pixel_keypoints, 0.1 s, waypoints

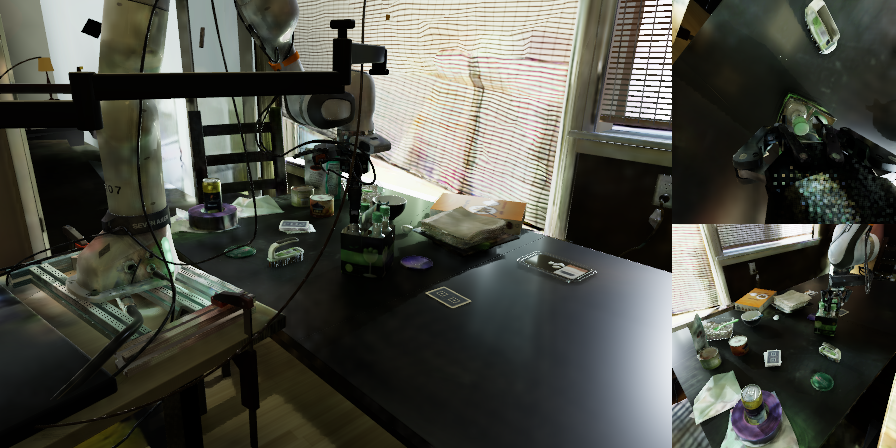R 44 -20 1238, -1 94 33, -1 -33 94, 51. Camera 545, 1 -94 -33

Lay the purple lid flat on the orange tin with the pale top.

R519406494519487480517468508
